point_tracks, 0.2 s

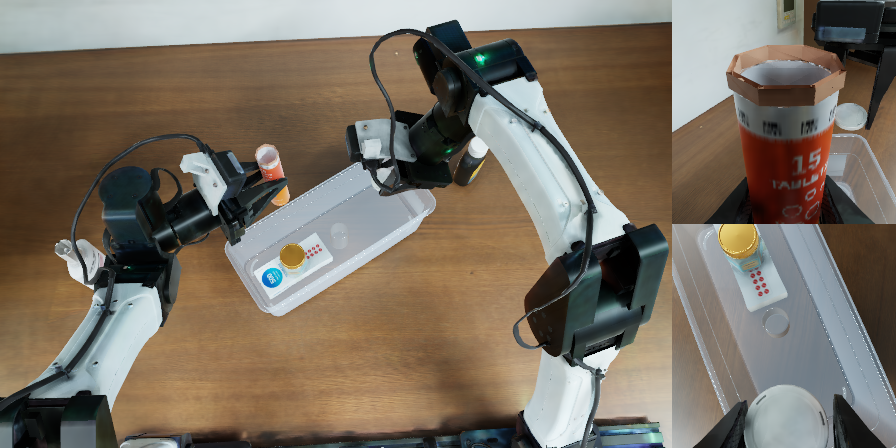R 70 -63 779, -47 41 78, -20 -91 36, 36. L -82 -63 732, 84 -46 29, 53 80 -29, 28. Camera 893, 0 -36 -93
0: (438.7, 132.5, 0.686)
1: (390.4, 196.6, 0.769)
2: (381.3, 161.6, 0.789)
10: (189.9, 217.6, 0.696)
11: (282.7, 190.3, 0.725)
12: (264.5, 162.4, 0.738)

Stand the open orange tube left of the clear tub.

0: (417.0, 144.7, 0.720)
1: (384.9, 196.7, 0.818)
2: (379.8, 185.1, 0.825)
10: (165.9, 231.5, 0.705)
11: (250.0, 190.2, 0.741)
12: (241.7, 179.4, 0.747)
